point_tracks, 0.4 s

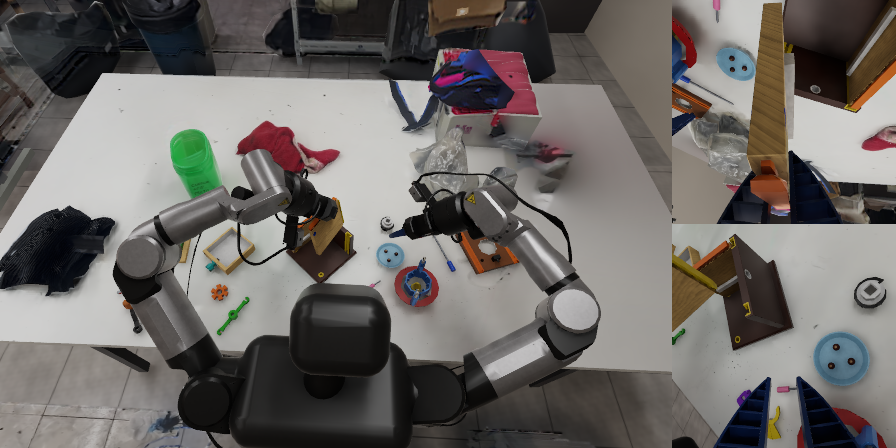R 165 33 1024, -58 25 77, 78 -11 62, 22. L -17 -30 989, 43 19 88, -83 -30 47, 12. Camera 1051, 0 -55 -83
0: (430.9, 225.0, 0.931)
1: (391.3, 237.0, 1.011)
2: (401.6, 235.0, 1.037)
10: (306.9, 201.3, 0.883)
11: (324.6, 210.7, 0.996)
12: (334.6, 214.2, 0.981)

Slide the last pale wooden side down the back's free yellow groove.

0: (430.9, 225.0, 0.931)
1: (391.1, 237.0, 1.011)
2: (401.8, 235.0, 1.037)
10: (311.9, 206.8, 0.885)
11: (330.3, 215.0, 0.997)
12: (336.2, 218.3, 0.988)
